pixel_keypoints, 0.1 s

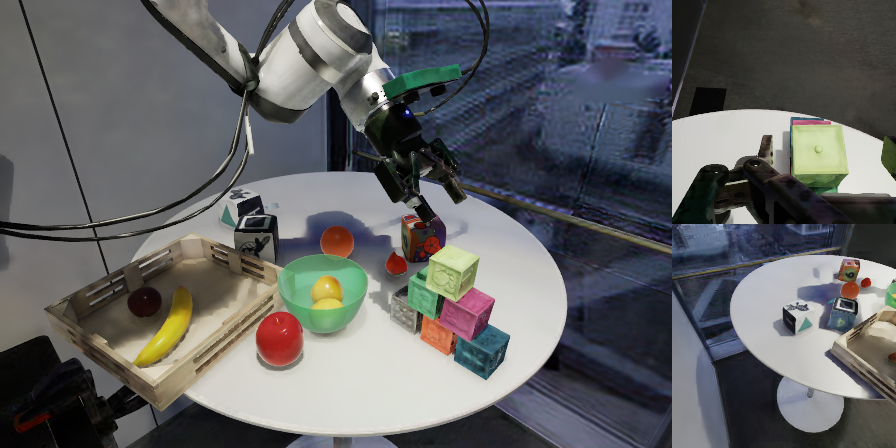R 158 -20 590, 53 84 -13, -70 34 -62, 80. Camera 494, 0 -88 -48

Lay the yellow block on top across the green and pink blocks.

R559376497625461497585496492
